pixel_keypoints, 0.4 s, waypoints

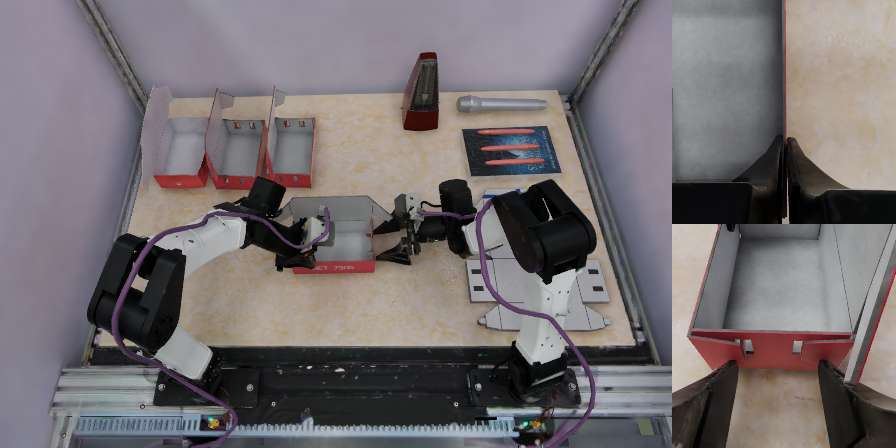R 96 43 1041, -97 13 19, -3 -88 48, 59. L -51 82 999, 74 35 58, 0 86 -52, 2. Camera 969, -4 -49 -87

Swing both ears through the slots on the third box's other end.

R596520498543552500541508498 L431530499477562501477552497
